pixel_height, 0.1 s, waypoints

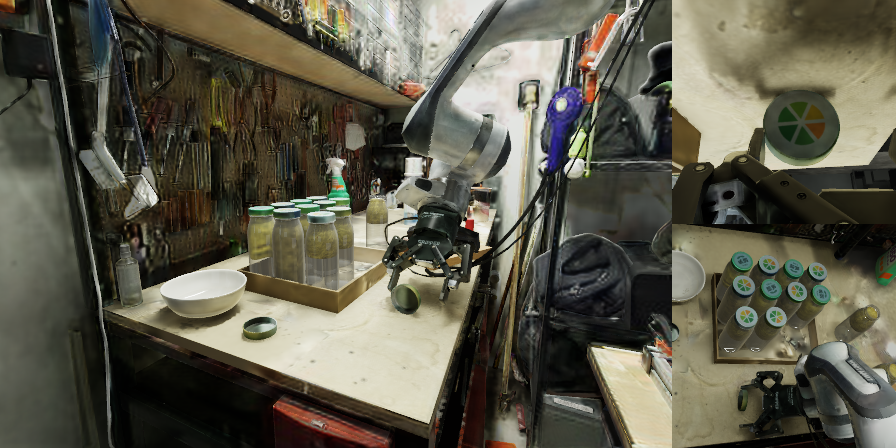R 128 227 521, -39 75 -54, 80 -2 -60, 88. Camera 262, 0 19 98, 100 1 0

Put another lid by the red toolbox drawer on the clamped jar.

R409298025498501504501
